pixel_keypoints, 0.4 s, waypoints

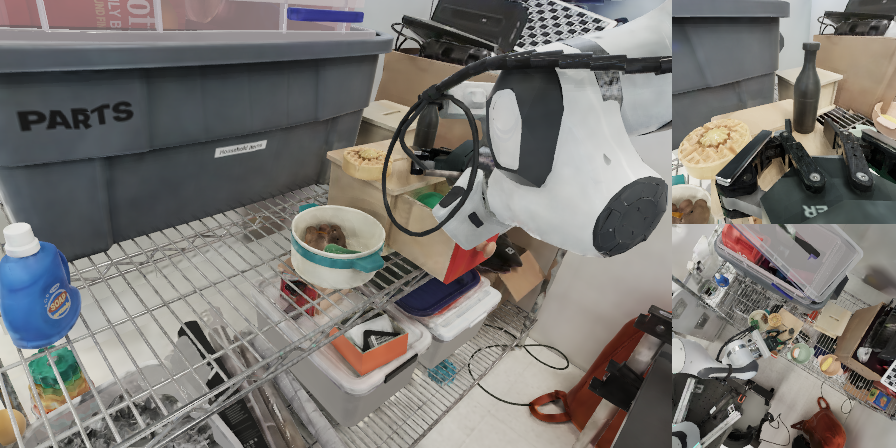R 142 -106 641, -25 -30 92, 97 -4 25, 46. Camera 353, 10 -85 -51

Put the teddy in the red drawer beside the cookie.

R640398342586374388627406378
